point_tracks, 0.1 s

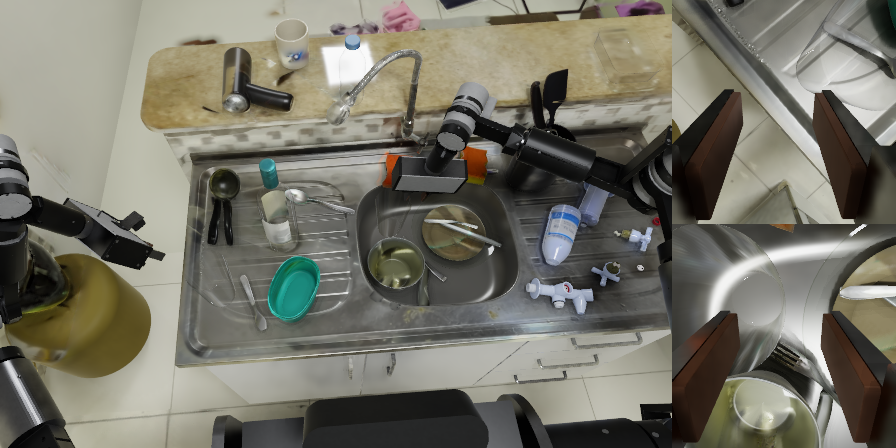R 187 -66 1103, -7 30 95, 100 4 6, 34. L -353 52 895, 31 28 91, 79 45 -41, 30. Camera 1108, -2 -49 -87
0: (428.0, 176.1, 0.988)
1: (403.7, 195.6, 1.101)
2: (426.1, 196.7, 1.104)
10: (104.8, 234.6, 0.786)
11: (160.5, 257.0, 0.885)
12: (144.2, 244.9, 0.906)

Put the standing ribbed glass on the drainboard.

0: (426.4, 181.3, 1.011)
1: (402.4, 199.5, 1.124)
2: (424.3, 200.6, 1.127)
10: (104.7, 234.5, 0.786)
11: (160.4, 257.0, 0.885)
12: (144.1, 244.9, 0.905)
